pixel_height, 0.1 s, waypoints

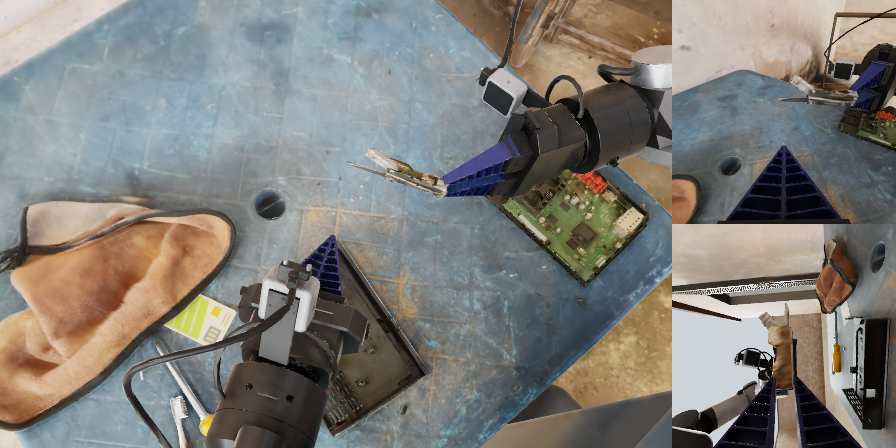R 116 577 274, -94 -8 -32, -5 99 -9, 19. L -5 582 208, 28 21 94, 96 -3 -28, 0. Camera 734, 0 93 37, 100 0 0

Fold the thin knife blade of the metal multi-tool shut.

R449190156489503502481 L341222147505511502500
